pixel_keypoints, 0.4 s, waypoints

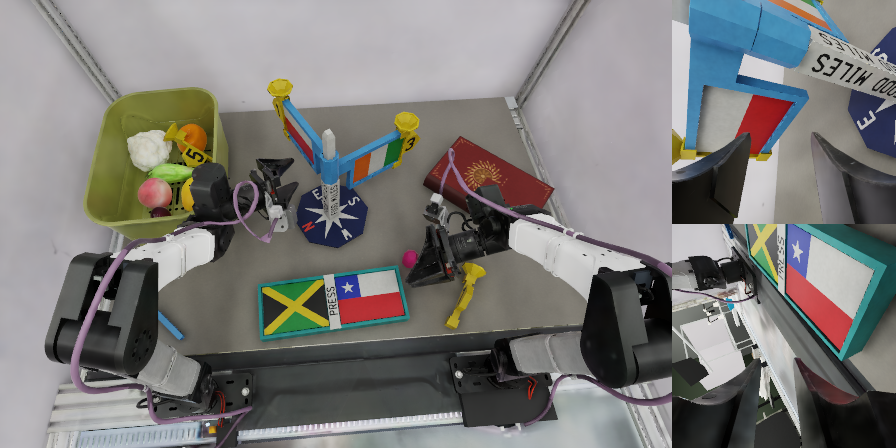R 157 110 717, -88 31 36, 46 35 82, 30. L -96 -108 770, 86 -37 36, 11 81 58, 54. Camera 816, -1 -45 -89

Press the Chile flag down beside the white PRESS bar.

R636556505573576508579583501 L413481497467484504457432546
